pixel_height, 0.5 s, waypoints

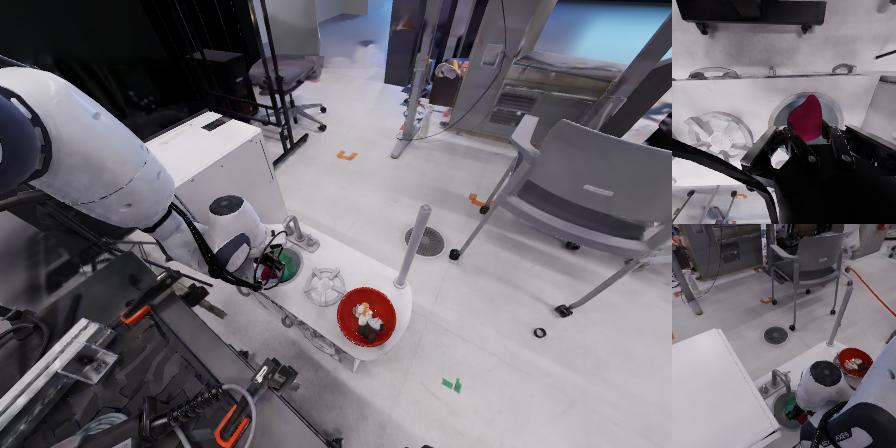R -242 683 373, 3 100 8, -84 -2 54, 48. Camera 719, -4 77 63, 100 5 0

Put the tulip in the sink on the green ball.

R275268008504486498461
